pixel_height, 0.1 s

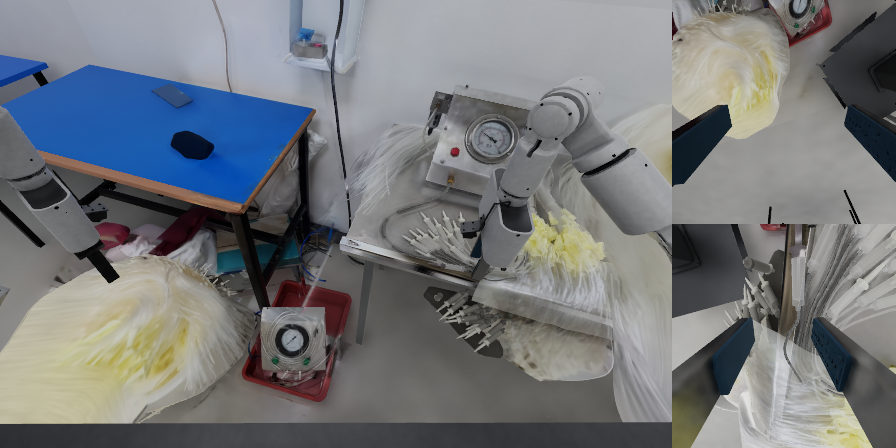R 289 529 387, 1 100 -1, 24 1 97, 46. L -435 472 352, -1 100 -4, 77 -2 -64, 94. Base. Camera 601, 0 73 68, 100 0 0

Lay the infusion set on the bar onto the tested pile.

R477263072500500500499 L098260129500500500500 B509506510
